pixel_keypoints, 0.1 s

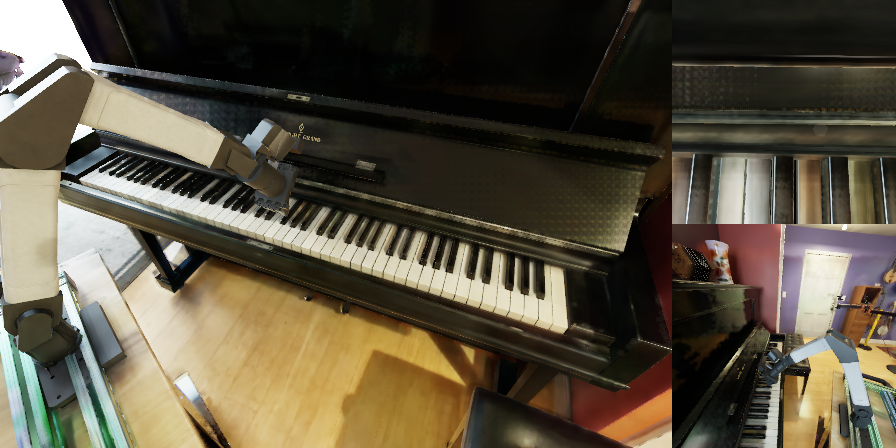R -119 -26 793, 27 18 95, 92 23 -31, 0. Camera 548, -4 -72 -70

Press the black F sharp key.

R424483525444500521450504521
